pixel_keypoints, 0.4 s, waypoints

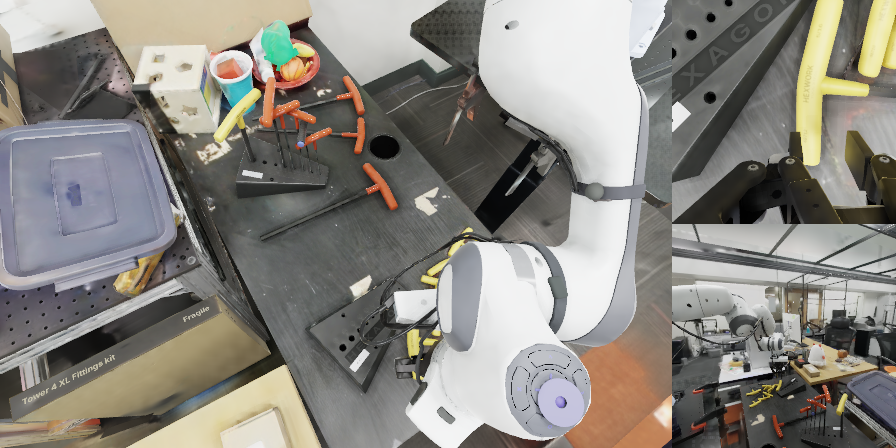R 151 232 611, -5 30 95, 100 -4 6, 33. Camera 706, 0 -45 -89

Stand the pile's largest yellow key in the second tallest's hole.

R605721563566718548598714550
